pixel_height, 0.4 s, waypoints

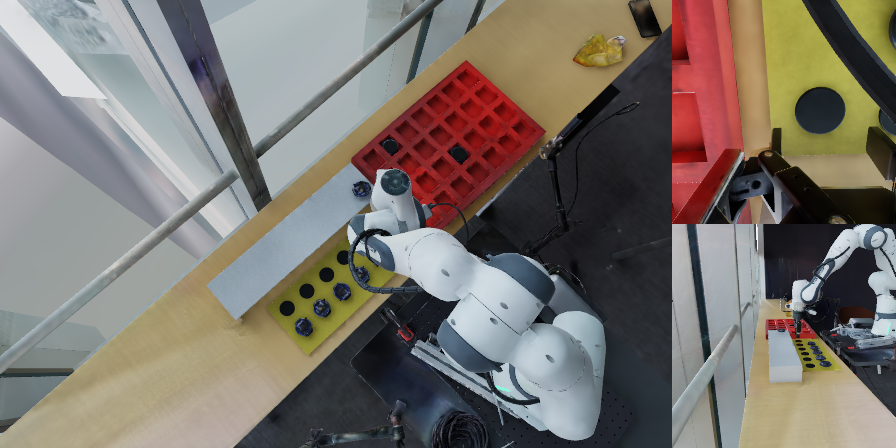R 142 1419 419, 0 100 2, -76 1 -65, 66. Camera 1466, 1 96 28, 100 -1 0

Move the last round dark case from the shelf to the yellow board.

R383213117498440498499
